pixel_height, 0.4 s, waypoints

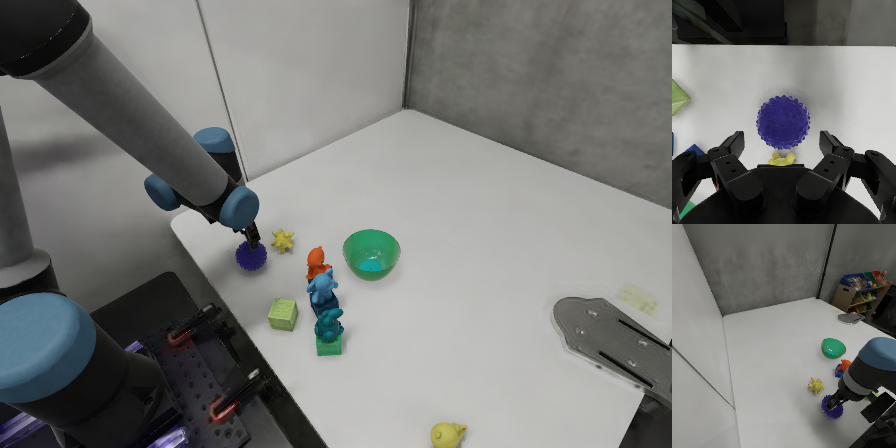R -268 615 615, 0 100 0, -66 0 76, 85. Camera 728, -3 68 73, 100 5 0

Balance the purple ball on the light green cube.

R252257038500500500501
